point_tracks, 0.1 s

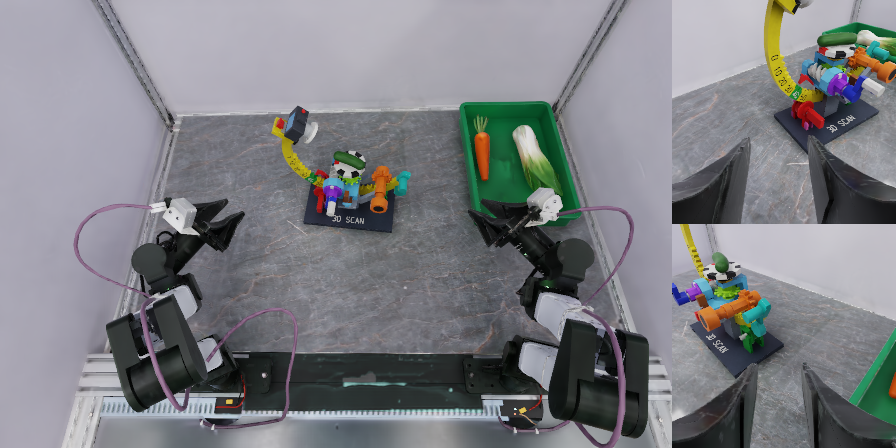R 293 -34 856, -64 -72 26, 77 -58 28, 33. L -218 -32 878, 63 -75 21, 76 55 -34, 44. Camera 948, -4 -48 -88
0: (526.1, 251.2, 0.825)
1: (472.4, 214.6, 0.849)
2: (489.9, 199.8, 0.864)
10: (190.0, 252.7, 0.853)
11: (241.4, 217.1, 0.868)
12: (220.3, 200.5, 0.889)

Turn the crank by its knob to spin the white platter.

done
